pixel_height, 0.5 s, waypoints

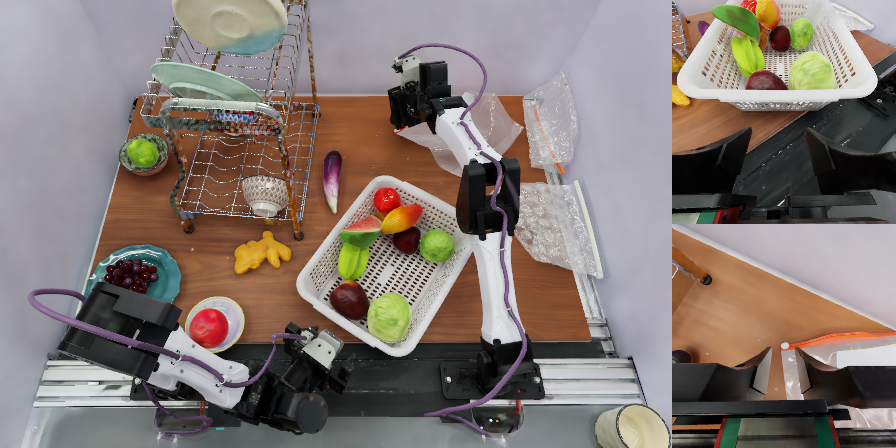R 172 885 820, -35 63 70, 90 0 44, 38. L 0 890 233, 55 26 79, 82 1 -57, 85. Camera 954, 1 87 49, 100 -1 0

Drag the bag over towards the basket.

R400116069500500500499 L332342068502499500501
